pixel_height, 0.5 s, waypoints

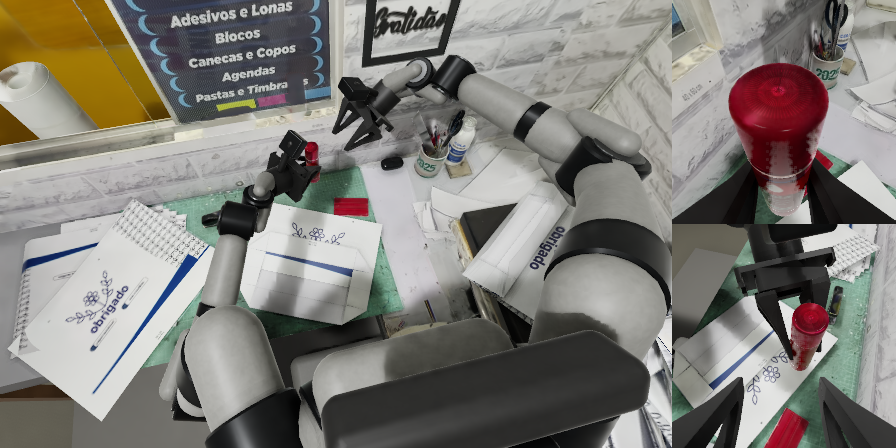R 15 597 485, -69 60 -40, -50 0 87, 48. L -54 677 472, 63 43 65, 71 2 -70, 29. Camera 953, 0 90 43, 100 0 0

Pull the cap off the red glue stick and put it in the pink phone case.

R340137360499497502501 L317171272500508500486
